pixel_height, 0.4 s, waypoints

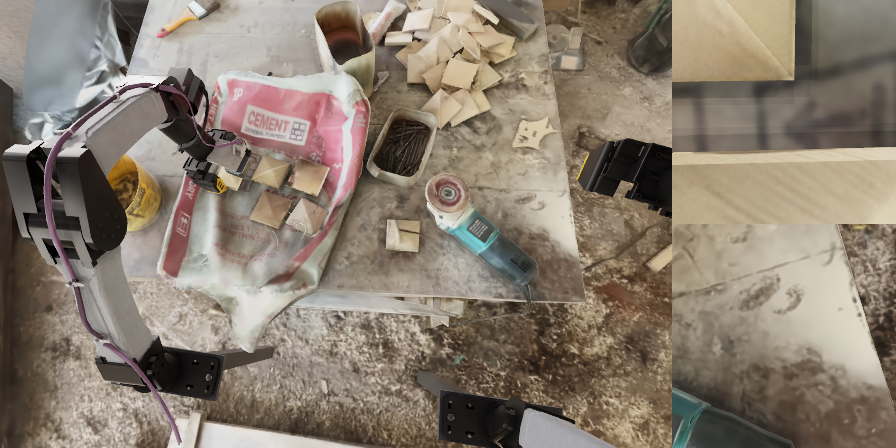R 359 425 186, 16 88 45, 94 1 -35, 93. L -281 685 353, 28 95 -11, -35 -1 -94, 70. Camera 716, -6 95 31, 100 6 0

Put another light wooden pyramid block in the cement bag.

R637183291501501500499 L230171036501501500459
